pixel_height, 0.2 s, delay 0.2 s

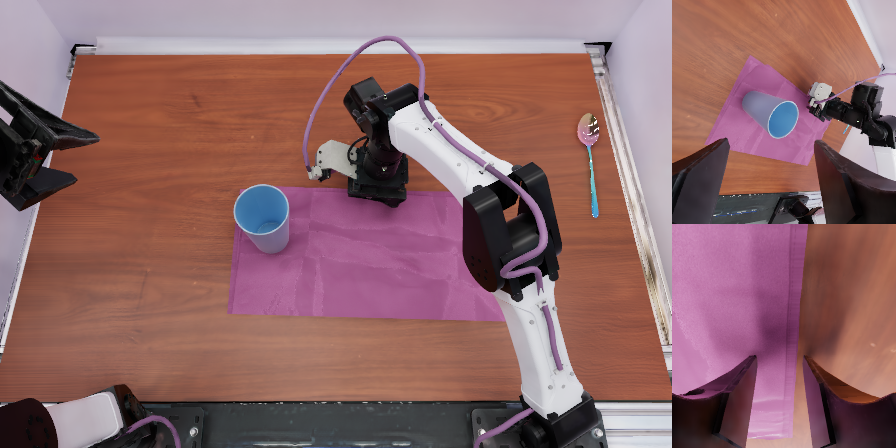R 99 834 408, -9 100 -4, 4 4 100, 36. L -327 538 316, 27 72 64, 62 -64 45, 64. Camera 851, 0 92 38, 100 0 0

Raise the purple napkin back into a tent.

R389190020502500501499 L072155312500500500501
